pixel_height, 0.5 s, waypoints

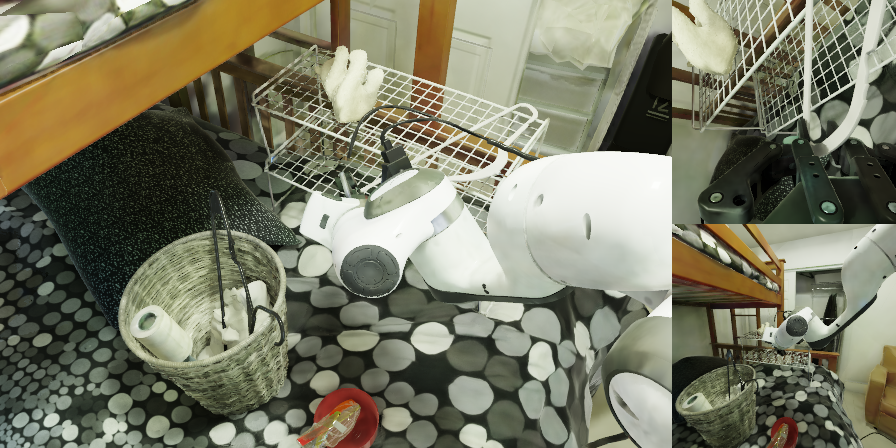R 35 658 733, 0 47 89, 42 80 -42, 23. Camera 1000, 0 70 71, 100 0 0

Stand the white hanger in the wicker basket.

R358194358501501500478
